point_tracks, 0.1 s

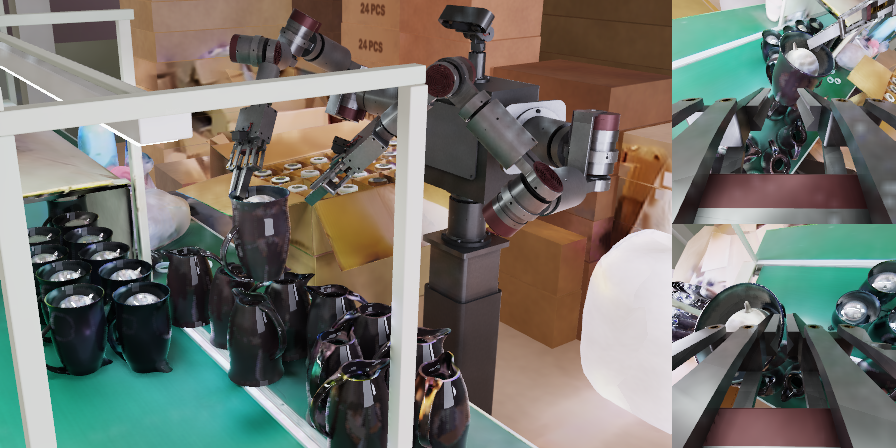R -212 -70 1675, -19 93 -31, -78 5 63, 8. L -42 -64 1544, -65 54 54, 20 -57 80, 32. Camera 936, 0 -94 -34
0: (250.9, 141.8, 1.713)
1: (242.7, 191.0, 1.666)
2: (233.7, 192.0, 1.684)
10: (354.7, 156.8, 1.479)
11: (317.9, 185.2, 1.565)
12: (312.1, 199.2, 1.523)

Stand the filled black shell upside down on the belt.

0: (250.9, 141.7, 1.713)
1: (241.4, 191.1, 1.669)
2: (234.9, 191.7, 1.681)
10: (349.2, 157.1, 1.480)
11: (312.8, 185.3, 1.566)
12: (306.8, 199.5, 1.524)
